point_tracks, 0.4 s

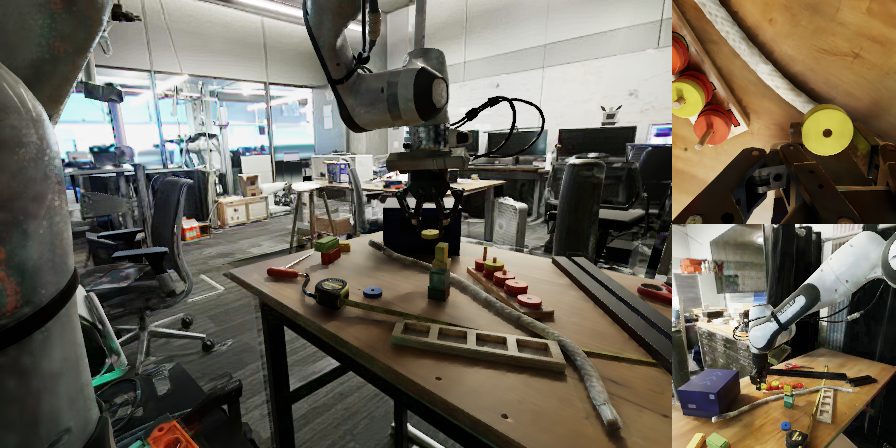R 200 14 739, 11 96 26, -91 -1 42, 36. Camera 280, -3 -98 -22
0: (428.2, 174.1, 0.708)
1: (444.4, 231.0, 0.728)
2: (417.5, 230.6, 0.751)

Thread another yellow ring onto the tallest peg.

0: (483.5, 176.4, 0.687)
1: (488.3, 234.1, 0.718)
2: (477.7, 233.9, 0.726)
